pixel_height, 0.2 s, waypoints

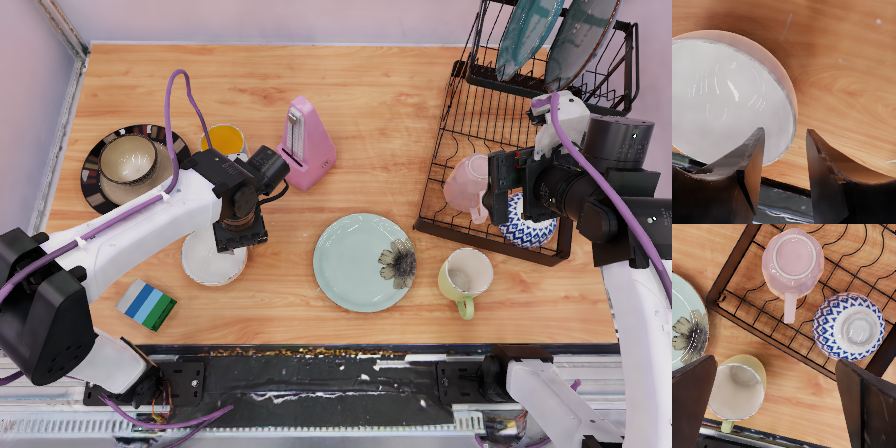R 279 582 290, -16 73 67, 97 -2 26, 85. L -157 741 260, -18 96 19, 96 13 27, 30. Camera 819, 2 93 37, 100 -2 0

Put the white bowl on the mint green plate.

R516191237500500500501 L245245062502500497499
